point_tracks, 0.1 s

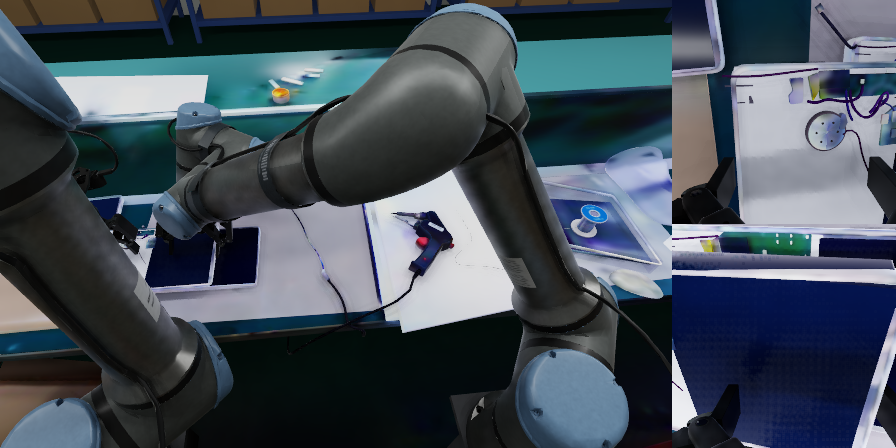R -306 66 846, -21 84 51, 96 9 25, 88. L -470 68 842, 20 63 75, 97 -21 -9, 87. Camera 727, 0 -66 -75
0: (196.2, 206.7, 0.785)
1: (168.1, 252.6, 0.832)
2: (220.5, 256.1, 0.859)
10: (79.3, 220.1, 0.752)
11: (141.2, 250.5, 0.837)
12: (95.1, 260.4, 0.847)

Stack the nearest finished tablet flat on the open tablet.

0: (202.6, 203.7, 0.784)
1: (173.5, 249.5, 0.831)
2: (225.8, 253.3, 0.858)
10: (88.8, 219.3, 0.754)
11: (149.8, 249.7, 0.839)
12: (104.1, 259.5, 0.850)
